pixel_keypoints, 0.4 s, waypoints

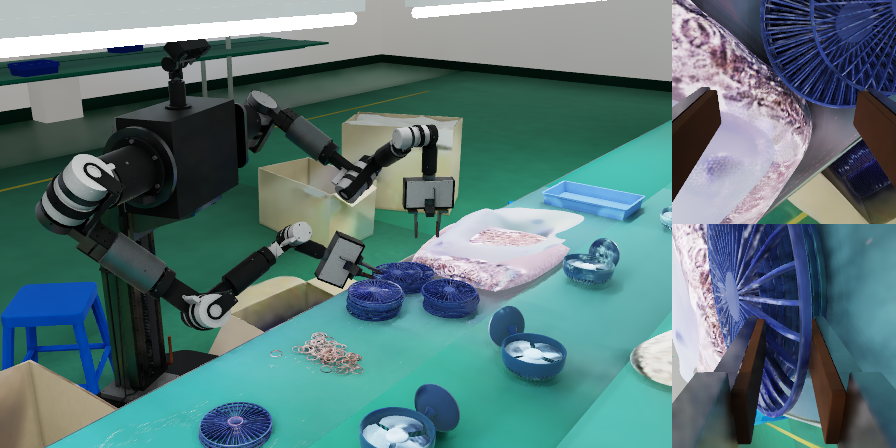R 115 145 2041, 86 36 37, -45 87 19, 17. L 265 26 2060, 1 94 35, -100 2 -3, 55. Camera 879, 0 -94 -34

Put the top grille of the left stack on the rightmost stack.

R509523491546541492542549491 L592441507574500506606499507
